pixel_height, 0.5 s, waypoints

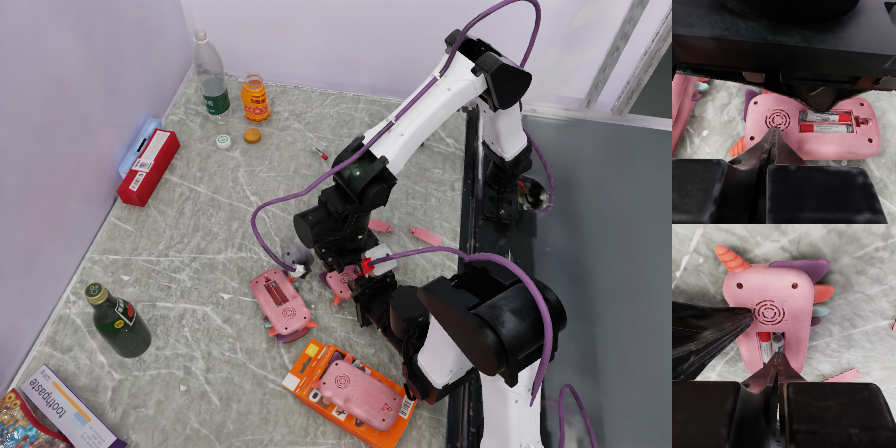R 48 806 500, -8 100 -5, -53 0 85, 0. L 35 811 456, -52 21 83, 85 -1 53, 0. Camera 850, 1 81 59, 100 -1 0

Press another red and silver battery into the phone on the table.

R359267025500500502500 L352286036497500499500
